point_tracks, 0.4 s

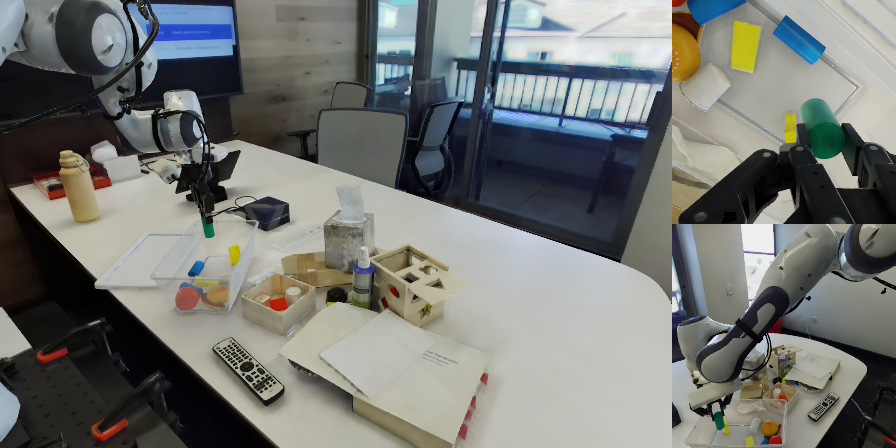R -364 -17 1162, 6 90 43, -56 -33 76, 29. Camera 649, -1 -90 -43
0: (198.3, 177.5, 1.110)
1: (209.6, 220.7, 1.144)
2: (204.0, 215.2, 1.181)

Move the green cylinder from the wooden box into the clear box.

0: (202.1, 195.6, 1.149)
1: (210.1, 235.5, 1.191)
2: (208.2, 233.1, 1.206)
